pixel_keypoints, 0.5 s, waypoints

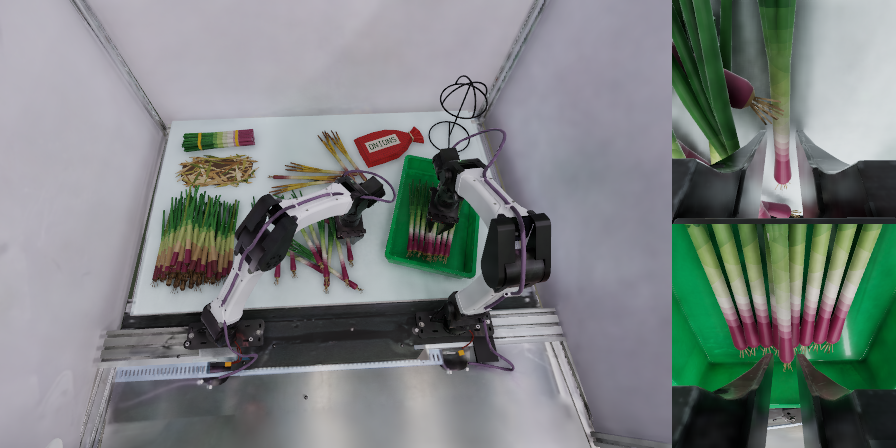R 281 11 981, 5 38 92, 97 21 -14, 20. L 36 47 1038, -4 32 95, 99 -9 8, 25. Camera 963, -1 -45 -89

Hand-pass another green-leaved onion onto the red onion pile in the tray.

R612474477594499480605502482 L515505499518521499507523501
